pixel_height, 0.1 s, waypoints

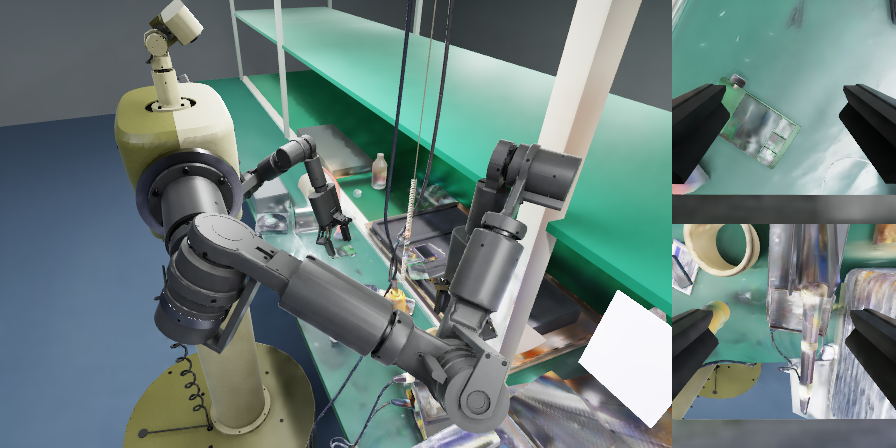R 217 577 498, -2 100 -1, 35 0 -94, 78. L 12 770 997, 28 95 -12, -59 6 -81, 71. Camera 828, 0 56 83, 100 0 0

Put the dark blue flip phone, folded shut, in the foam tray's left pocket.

L342250056502523502502
